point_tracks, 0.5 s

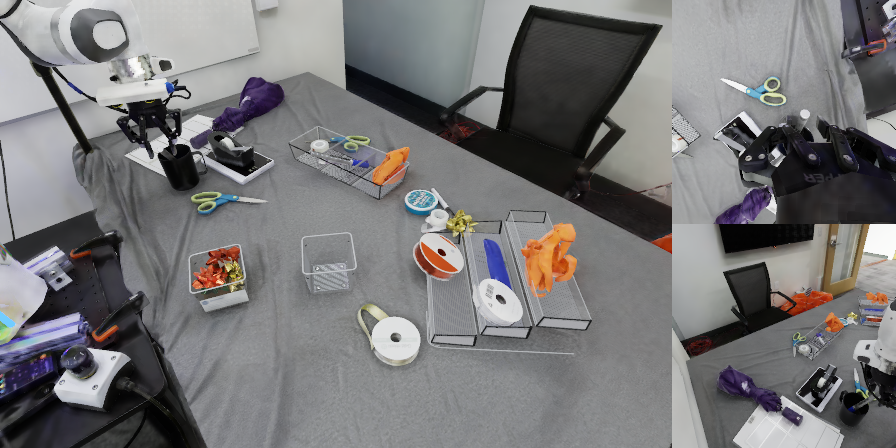R -417 -174 930, 8 82 56, -98 18 -12, 50. Camera 615, -5 -74 -67
0: (144.3, 101.8, 0.862)
1: (177.2, 149.5, 0.934)
2: (147.3, 154.0, 0.926)

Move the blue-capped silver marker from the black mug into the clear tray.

0: (145.4, 102.0, 0.861)
1: (177.5, 149.9, 0.933)
2: (149.3, 154.1, 0.925)
